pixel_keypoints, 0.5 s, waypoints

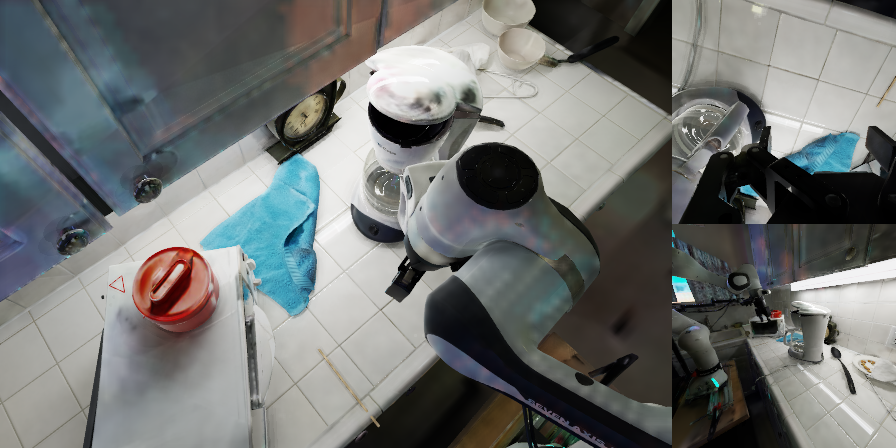R 120 62 716, -6 31 95, -56 78 -29, 88. Camera 907, -1 -46 -89

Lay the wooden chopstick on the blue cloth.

R574574534569582516549620538
